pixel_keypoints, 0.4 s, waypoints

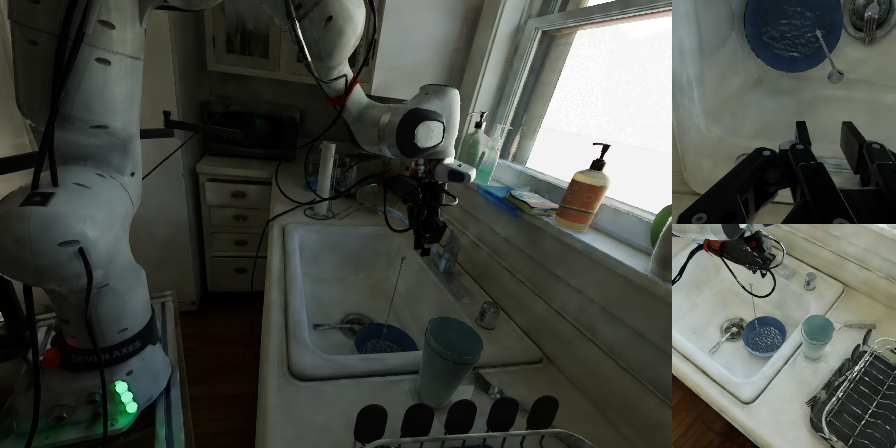R 202 57 703, 1 92 38, -24 -37 90, 30. Camera 490, 12 -90 -42

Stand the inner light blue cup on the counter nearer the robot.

R617496220614603214594578245
